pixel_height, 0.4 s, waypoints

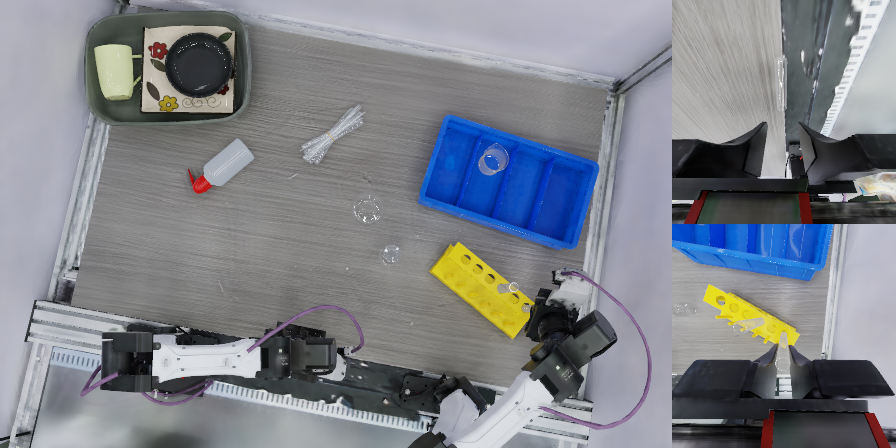R 406 1341 -3, 12 79 60, 98 -1 -18, 15. L -91 1446 -82, 17 99 -3, -20 0 -98, 48. Camera 1526, 1 99 12, 100 -1 0

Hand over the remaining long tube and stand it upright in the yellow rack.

R538308166501500499485 L293346055500501498501
